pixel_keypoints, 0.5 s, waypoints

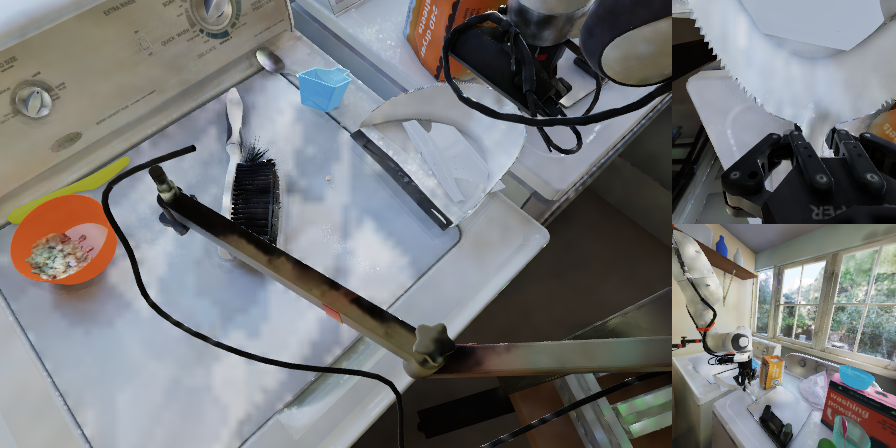R 272 -189 664, 17 32 93, -62 -70 36, 26. Camera 533, 0 -46 -89

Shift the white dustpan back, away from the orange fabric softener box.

R692226470681311483672298470
